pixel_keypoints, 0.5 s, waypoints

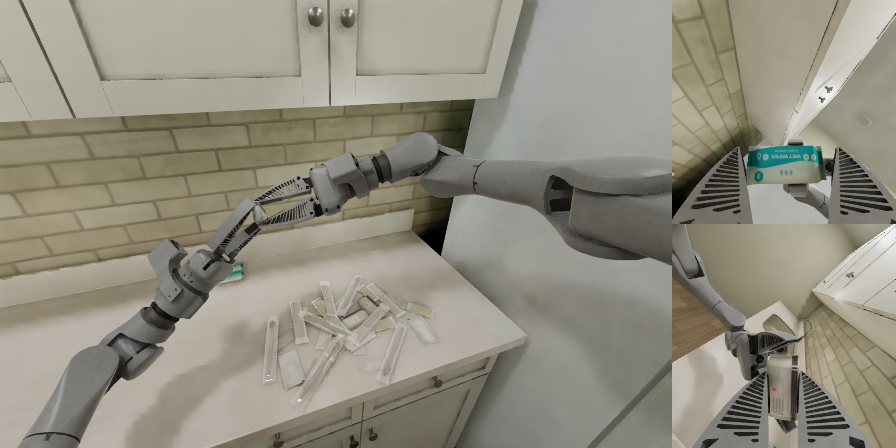R -148 -23 548, -94 35 -2, -35 -92 19, 38. L -163 -22 559, 64 -75 19, 5 -21 -98, 115. Base. Camera 651, -1 -86 -50

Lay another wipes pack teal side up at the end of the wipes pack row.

R482451500431499500423464498 L380550499412468492428495504 B500500500
